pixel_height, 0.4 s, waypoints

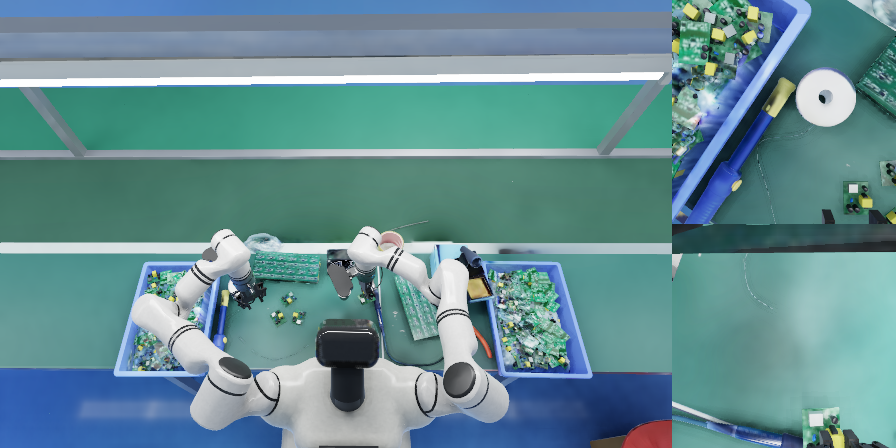R 75 1212 506, 4 100 2, -40 0 92, 14. L -253 1136 446, 0 100 0, 82 0 57, 33. Camera 1279, -1 85 53, 100 1 0

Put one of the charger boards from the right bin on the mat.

R357289062501501499486 L254301144500500500501
